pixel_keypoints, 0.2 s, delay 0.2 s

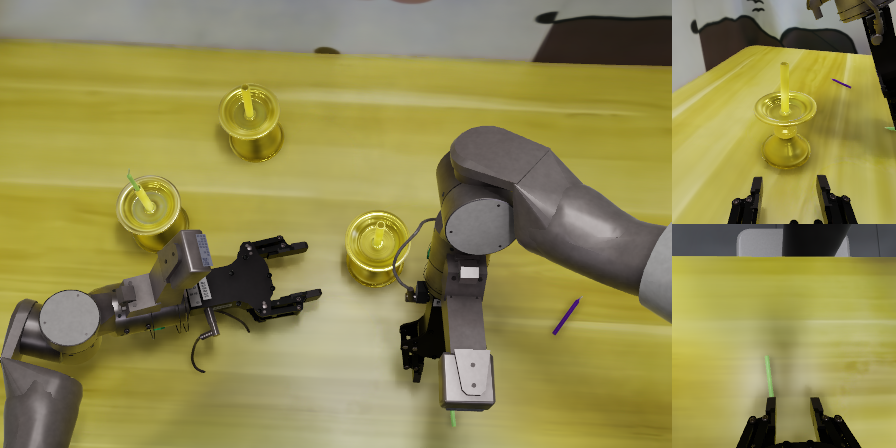R 110 163 922, -5 73 69, -100 -7 0, 32. L -38 55 965, 93 -17 31, 28 90 -33, 51. Camera 971, 0 -33 -94

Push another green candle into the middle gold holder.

R629637503645739505594742504 L387586501497603500480514500
